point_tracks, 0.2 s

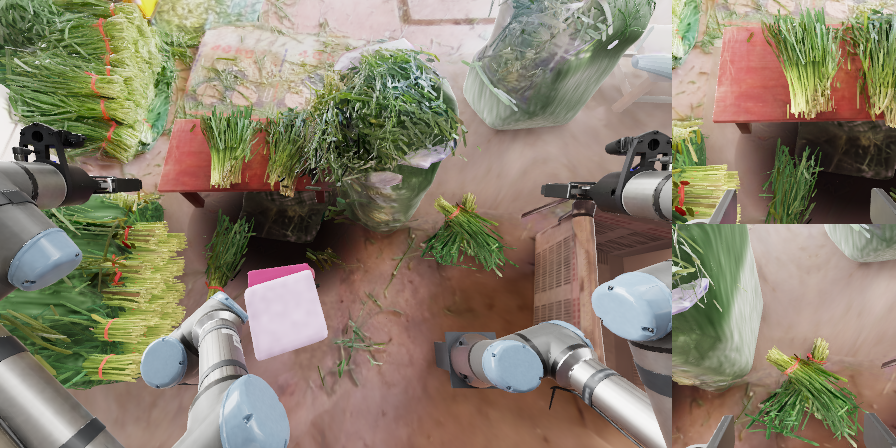R 503 -76 627, 0 -16 99, 100 2 1, 88. L -482 -89 632, 0 -15 99, 100 1 0, 88. Camera 1229, 0 -36 -93
0: (615.2, 192.5, 0.508)
1: (538.3, 189.2, 0.627)
2: (586.4, 190.4, 0.627)
10: (71.4, 185.1, 0.514)
11: (145.0, 184.6, 0.632)
12: (96.9, 184.1, 0.632)

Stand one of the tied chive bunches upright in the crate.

0: (607.4, 188.1, 0.520)
1: (532.8, 186.7, 0.638)
2: (579.8, 186.8, 0.640)
